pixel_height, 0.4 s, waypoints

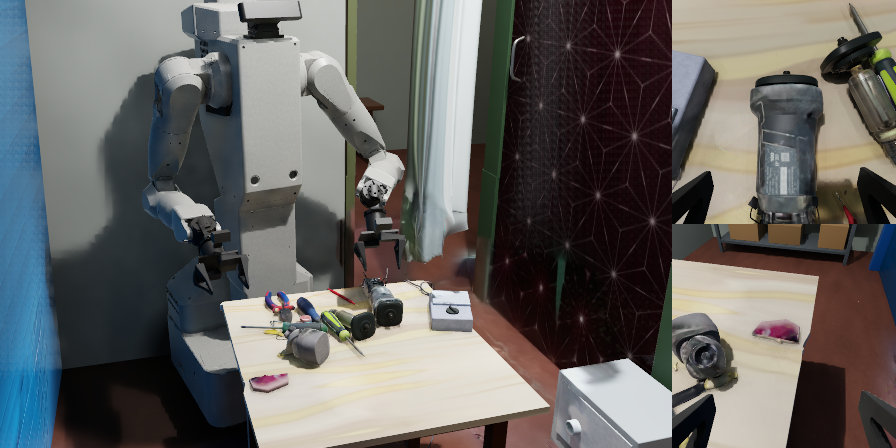R -259 726 1542, 43 37 -83, -88 -2 -47, 89. L 124 751 1729, 11 76 -64, -99 1 -16, 89. Camera 881, 0 34 94, 100 0 0

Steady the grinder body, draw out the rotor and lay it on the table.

R246284159500468501500 L380290060514503504500
